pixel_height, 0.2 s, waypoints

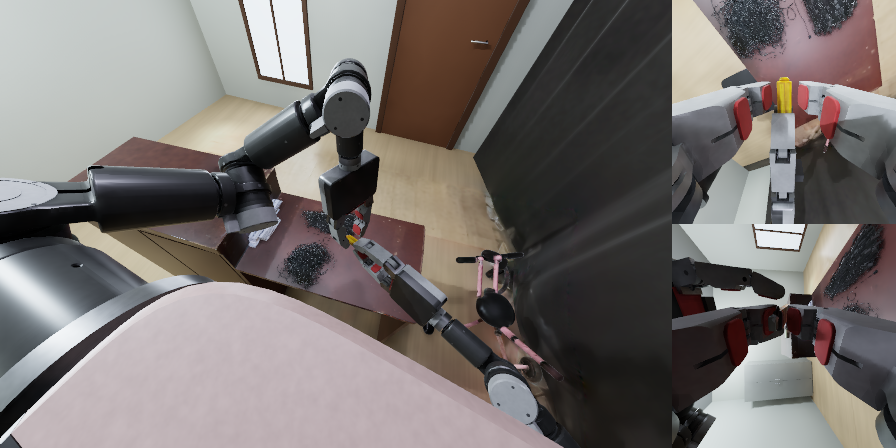R 66 566 318, -64 11 76, 6 99 -8, 16. L 49 567 343, 6 99 -8, 78 0 63, 44. Base. Head 28 55. Camera 834, 0 82 57, 100 0 0

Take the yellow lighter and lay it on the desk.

R358245268500501500499 L350233290500500500562 E498500
